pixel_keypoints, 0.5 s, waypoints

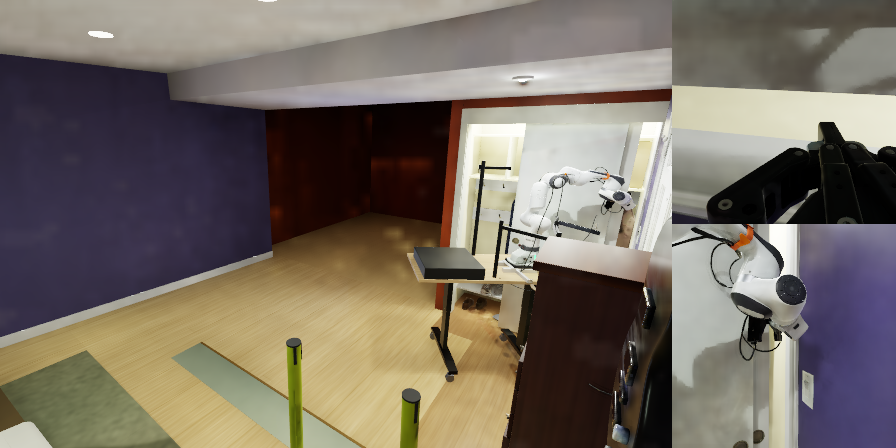R 2239 -170 2631, 76 8 64, 20 -97 -11, 0. Camera 1067, 0 -96 -26

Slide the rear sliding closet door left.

R792464493794470494795466495
